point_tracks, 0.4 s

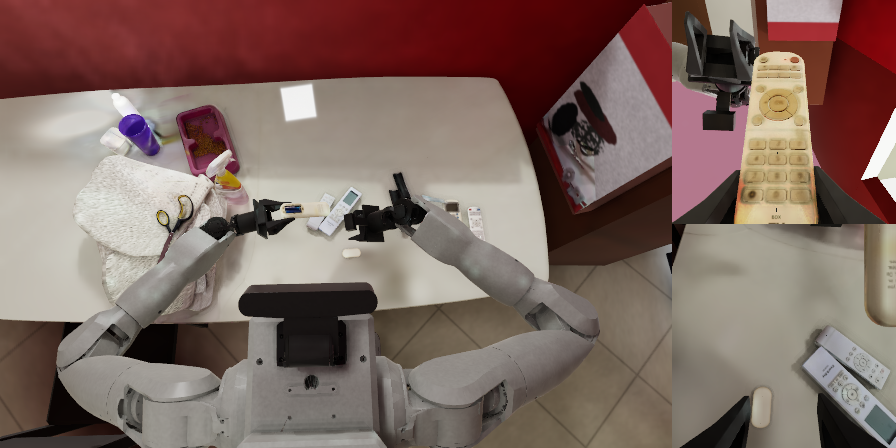R 43 20 1148, -67 24 70, -13 -97 20, 42. L -130 -34 1115, 96 -25 -13, -20 -93 30, 44. Camera 1302, 1 -31 -95
0: (382.5, 220.6, 1.064)
1: (352.6, 241.3, 1.142)
2: (349.6, 220.4, 1.155)
10: (249.3, 222.3, 1.131)
11: (287.6, 201.2, 1.124)
12: (291.3, 222.5, 1.105)

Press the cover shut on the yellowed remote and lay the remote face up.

0: (377.8, 228.1, 1.107)
1: (355.2, 249.2, 1.196)
2: (352.4, 228.3, 1.212)
10: (249.3, 222.3, 1.131)
11: (288.9, 208.5, 1.118)
12: (290.0, 215.1, 1.112)
